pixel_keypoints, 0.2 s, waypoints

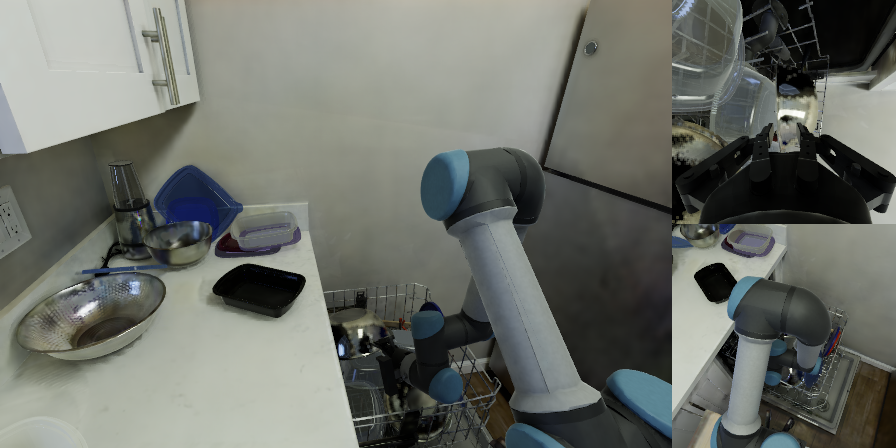R 134 390 989, -40 9 91, -20 -98 1, 36. Camera 534, 1 -91 -41

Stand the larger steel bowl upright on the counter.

R561705528541703525537673525
